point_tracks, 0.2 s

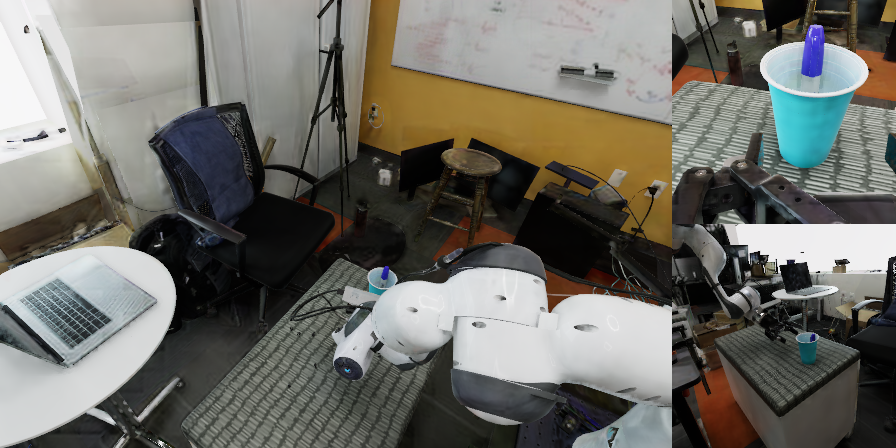R 126 239 1084, 29 -24 93, 94 25 -22, 88. Camera 951, 6 -78 -62
0: (368.4, 319.1, 0.973)
1: (359.6, 294.9, 1.096)
2: (392.9, 305.3, 1.072)

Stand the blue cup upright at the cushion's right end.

done
